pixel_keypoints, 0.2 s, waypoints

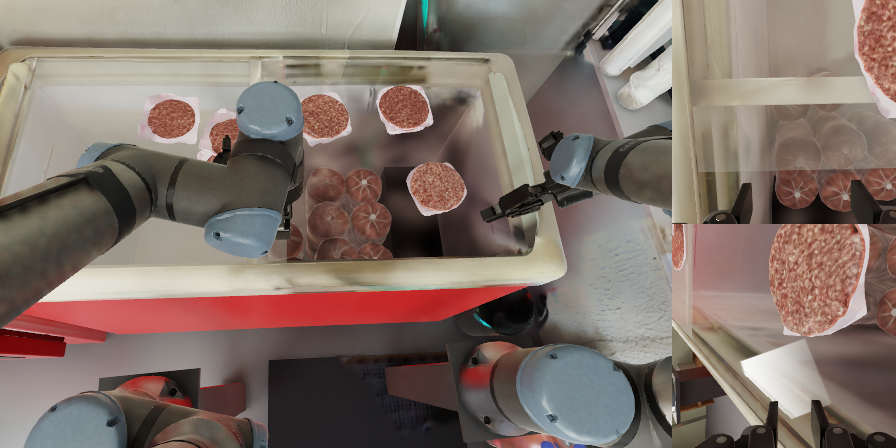R 301 -17 768, -81 38 45, 53 15 83, 26. L -97 -22 732, -7 34 94, -5 -94 34, 70. Camera 722, 7 -35 -93

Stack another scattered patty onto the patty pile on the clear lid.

R716448500650484497655490503 L469405511470424508470485508
